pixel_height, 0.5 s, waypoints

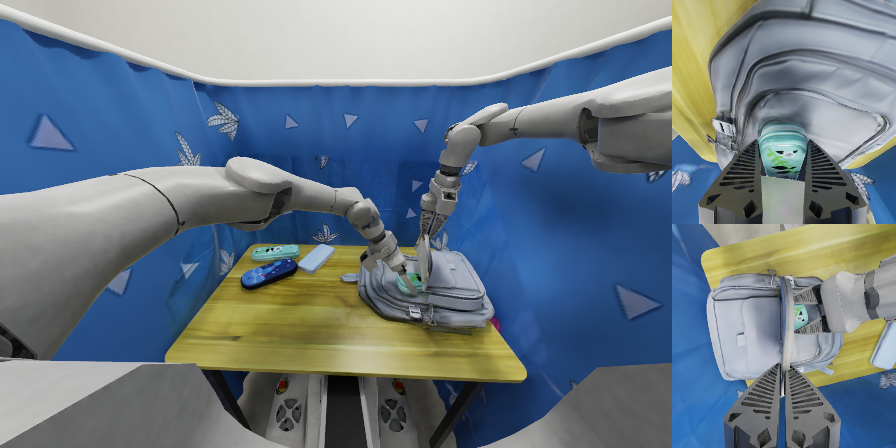R 334 357 595, -1 99 13, -96 -4 27, 6. L 271 507 521, 57 82 3, -6 1 100, 83. Base. Camera 576, 0 46 89, 100 0 0

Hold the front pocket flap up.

R427236220500500499494 L411283064500500500477
